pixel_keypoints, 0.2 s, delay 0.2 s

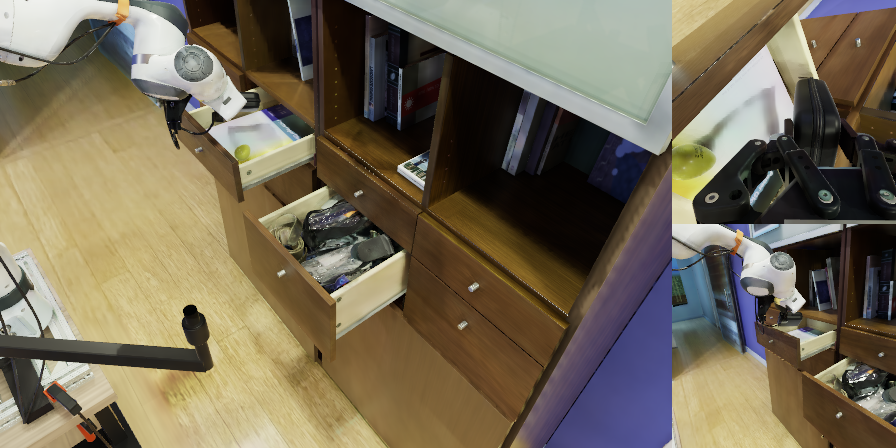R -286 -314 1308, -4 -4 100, -2 -100 -4, 46. Camera 1056, 0 -72 -69

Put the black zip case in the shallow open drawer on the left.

R387312531395334528395319529
